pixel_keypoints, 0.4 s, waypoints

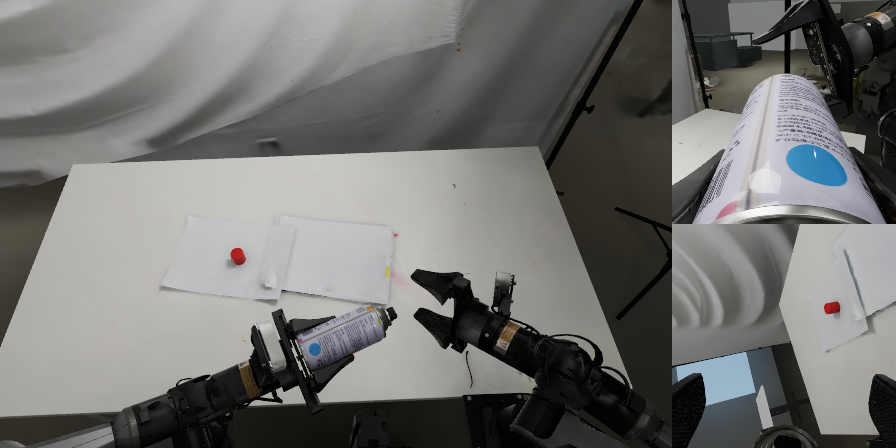R 143 121 685, -73 -34 59, 18 74 65, 93. L 1 185 657, 91 -34 25, 42 76 -49, 61. Camera 943, -1 -54 -84

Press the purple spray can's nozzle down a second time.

R654661501585570503587640503 L469690522543659533531626502
